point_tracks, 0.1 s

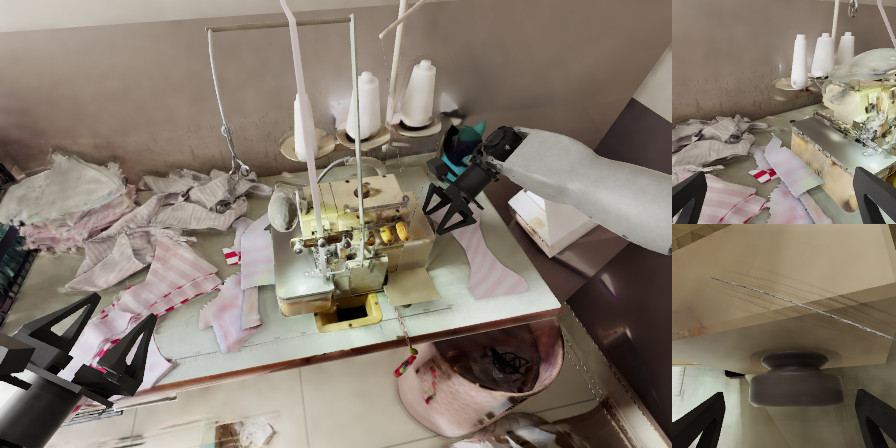R 216 -7 739, -65 72 23, -17 -43 89, 81. L -274 112 419, 33 -71 62, 94 25 -22, 89. Base. Head -10 50. Camera 622, 0 -65 -76
0: (473.4, 180.4, 0.711)
1: (443.5, 231.1, 0.694)
2: (424.0, 212.1, 0.783)
10: (34.1, 413.9, 0.345)
11: (154.6, 326.5, 0.407)
12: (85.4, 299.7, 0.431)
base: (0.000, 0.000, 0.000)
head: (-0.175, 0.866)

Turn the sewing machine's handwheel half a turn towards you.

0: (469.1, 180.3, 0.726)
1: (442.2, 229.1, 0.696)
2: (422.7, 215.4, 0.791)
10: (34.1, 413.8, 0.346)
11: (154.3, 326.2, 0.408)
12: (85.6, 299.8, 0.432)
